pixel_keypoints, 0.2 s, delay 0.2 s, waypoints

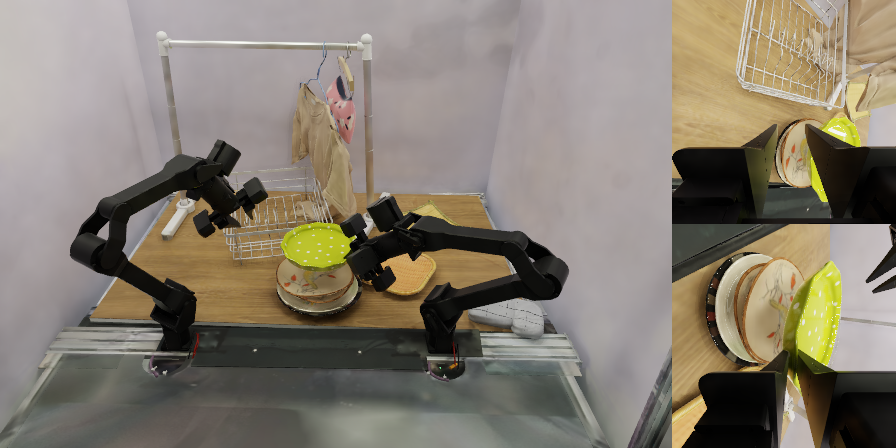R 32 85 1179, -63 27 73, -49 -87 -10, 5. L -231 -9 1212, 31 43 85, 84 -54 -3, 32. Camera 822, 0 -85 -52

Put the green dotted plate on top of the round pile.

R538555517508581513504572514 L385460501419485500400504500
